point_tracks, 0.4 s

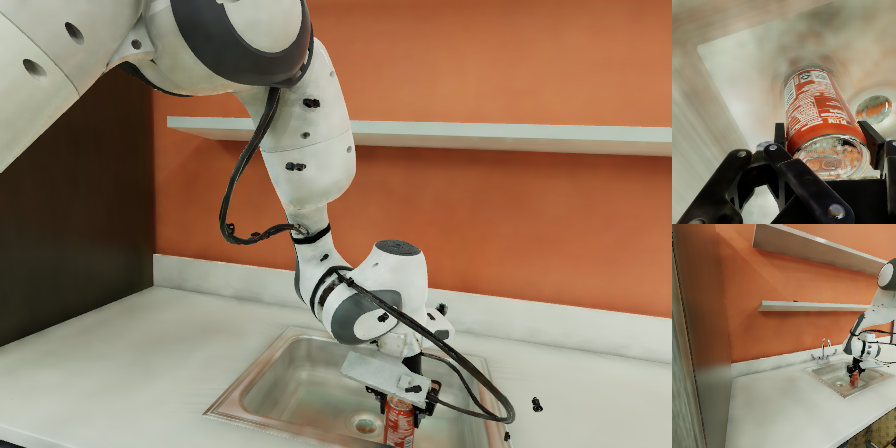R 120 353 673, 8 93 36, -86 -12 49, 58. Camera 519, 5 -99 -15
0: (399.7, 363.0, 0.630)
1: (421.1, 422.4, 0.654)
2: (381.2, 406.8, 0.692)

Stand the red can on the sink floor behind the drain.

0: (400.2, 352.1, 0.624)
1: (410.4, 408.7, 0.657)
2: (390.9, 401.1, 0.676)
